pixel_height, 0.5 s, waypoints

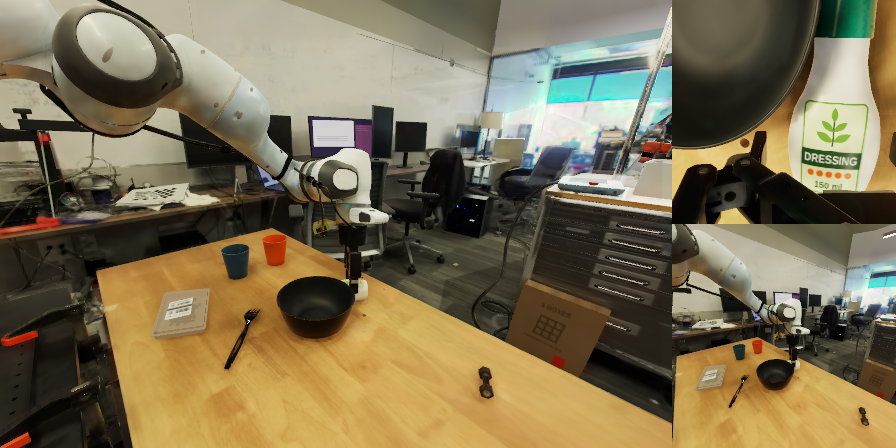R 45 381 619, 0 97 -25, -6 25 97, 83. Camera 407, 0 32 95, 100 -1 0

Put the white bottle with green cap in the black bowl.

R353290019502499498500
